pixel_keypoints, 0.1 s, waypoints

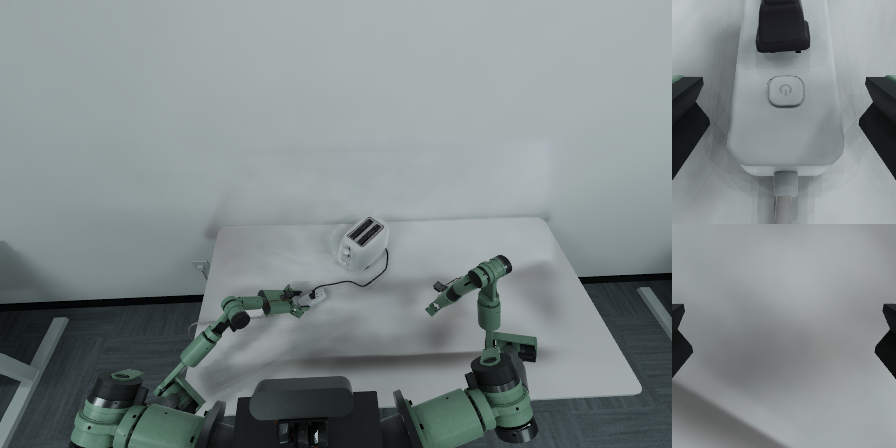R 370 281 1212, -5 41 91, 75 -59 30, 75. L -131 308 1343, 66 13 74, 48 69 -55, 64. Camera 1272, 2 -64 -77

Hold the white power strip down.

R613605500 L444616503471626505464603500
